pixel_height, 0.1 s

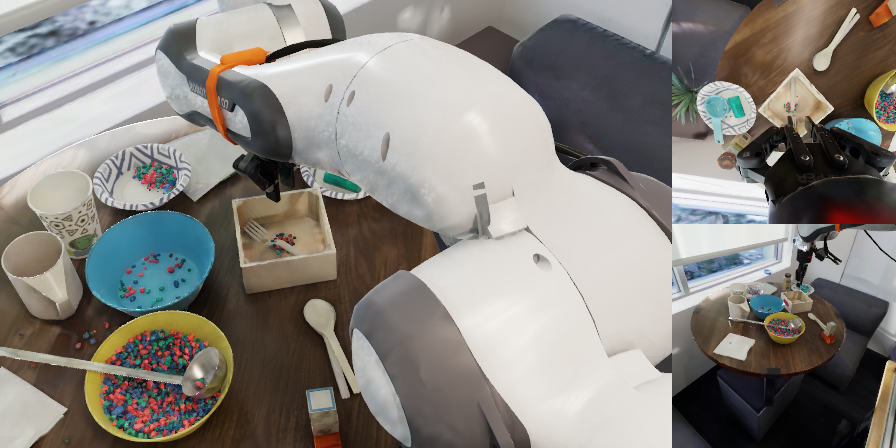R -86 652 656, 0 100 0, -59 0 -81, 28. Camera 787, -1 74 67, 100 2 0

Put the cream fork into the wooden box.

R283191134499497501499
